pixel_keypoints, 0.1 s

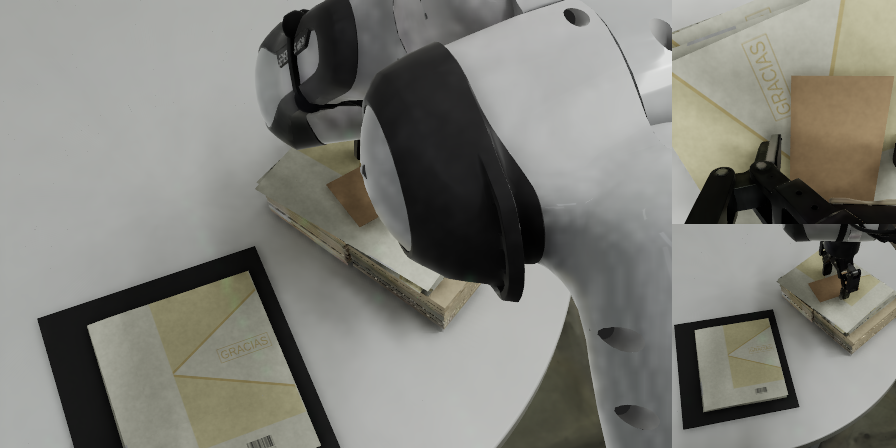R 52 -44 1162, 0 55 83, 54 70 -47, 80. Camera 1032, 0 -55 -84

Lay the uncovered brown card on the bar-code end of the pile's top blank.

R554327501531404494568471507
